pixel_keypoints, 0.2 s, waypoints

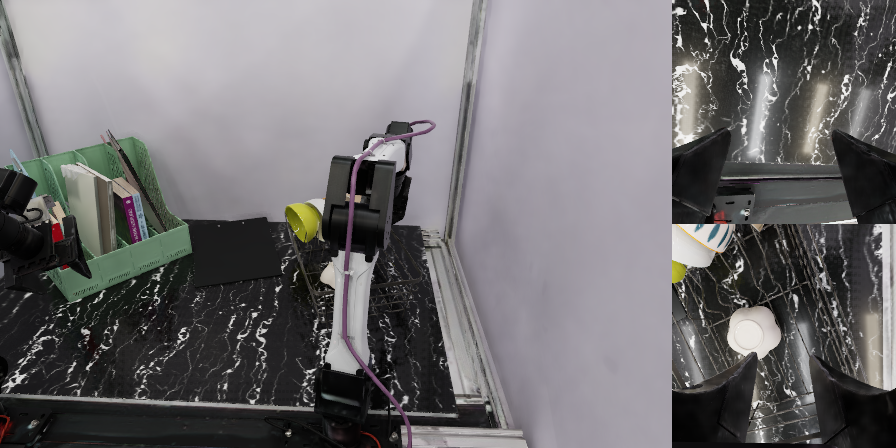R 98 -13 1127, -3 37 93, 97 22 -6, 48. L -526 105 948, 16 41 90, 94 -34 -1, 92. Camera 732, 0 -88 -48

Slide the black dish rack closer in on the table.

R558450531535480525561484532
